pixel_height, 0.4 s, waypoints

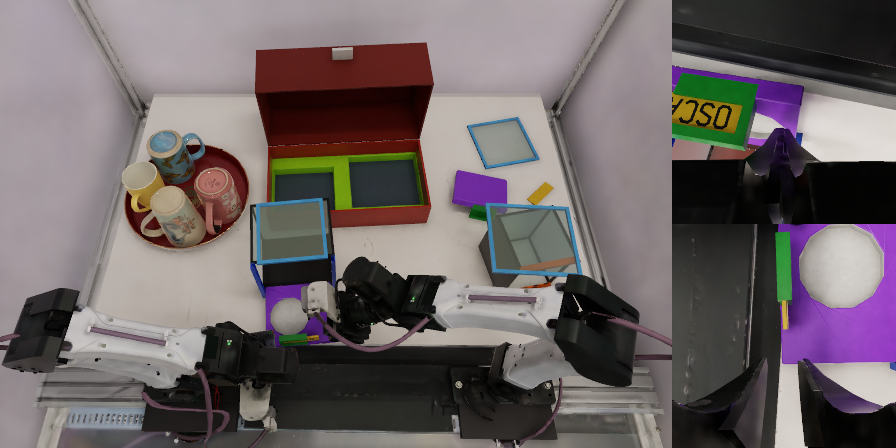R -20 897 263, -74 67 -6, -6 2 100, 26. L -149 943 260, 15 94 31, -98 19 -8, 0. Camera 981, -1 87 49, 100 1 0

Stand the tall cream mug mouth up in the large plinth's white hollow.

R356316125454549527501 L245325109490457486500
